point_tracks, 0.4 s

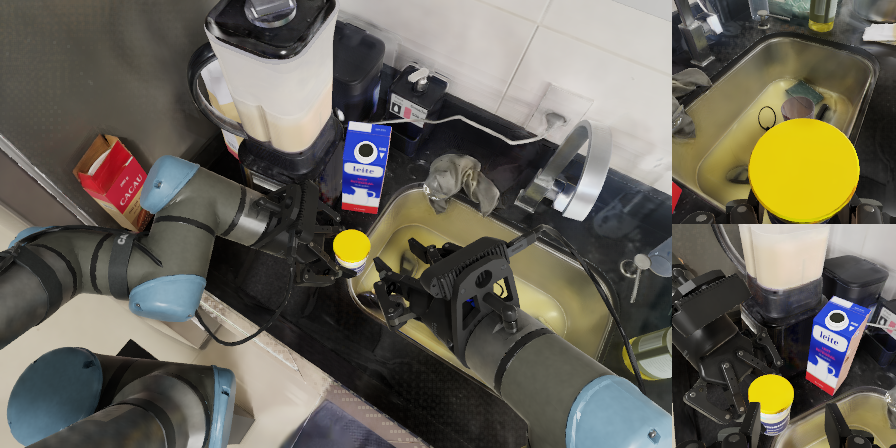R 81 43 560, -41 -40 82, 87 -45 22, 49. L 23 54 698, 77 34 54, -9 89 -44, 52. Camera 939, 0 -45 -89
0: (457.5, 308.5, 0.462)
1: (375.5, 269.4, 0.552)
2: (420.1, 244.8, 0.568)
10: (288.6, 233.0, 0.633)
11: (348.4, 278.6, 0.682)
12: (351.6, 237.3, 0.714)

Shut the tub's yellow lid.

0: (496.2, 326.9, 0.421)
1: (400.4, 281.7, 0.511)
2: (448.6, 254.3, 0.527)
10: (288.6, 232.9, 0.633)
11: (349.3, 266.5, 0.691)
12: (350.8, 248.4, 0.705)
